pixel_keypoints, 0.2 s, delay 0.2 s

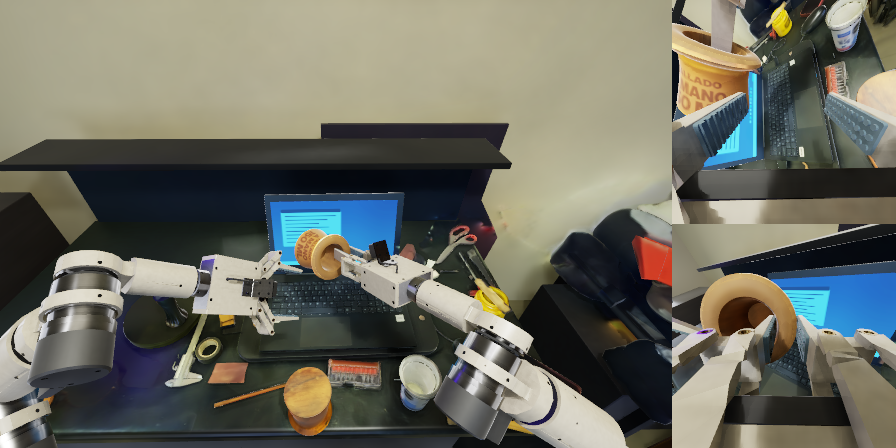R 19 60 584, -55 -20 81, 83 -17 52, 20. L -74 132 546, 63 26 74, -4 95 -30, 75. Base. Camera 676, 0 -79 -61

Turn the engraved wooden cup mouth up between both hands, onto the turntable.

R545607524503600534510603514 L406595500459646498463565502 B500500500
